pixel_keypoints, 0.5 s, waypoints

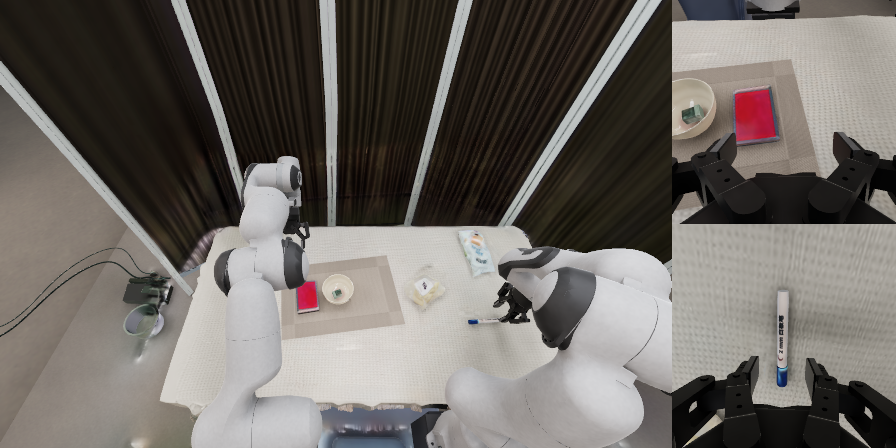R 558 297 1003, -21 63 75, 5 77 -63, 42. L -171 91 1106, 1 100 9, -100 0 4, 85. Camera 1067, -3 -64 -77

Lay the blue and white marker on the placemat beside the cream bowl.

R677618550651630541657651549 L454488500440536501470536501
